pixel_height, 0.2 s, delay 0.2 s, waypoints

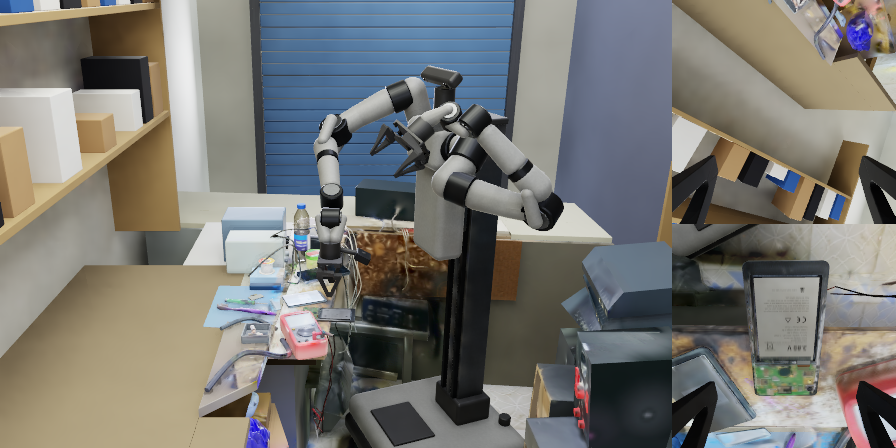R -15 773 1617, 0 100 -1, -5 -1 -100, 89. L 121 397 1521, -74 63 -25, 59 42 -69, 89. Camera 866, 0 34 94, 100 0 0

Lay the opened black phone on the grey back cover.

R329290080500502501501
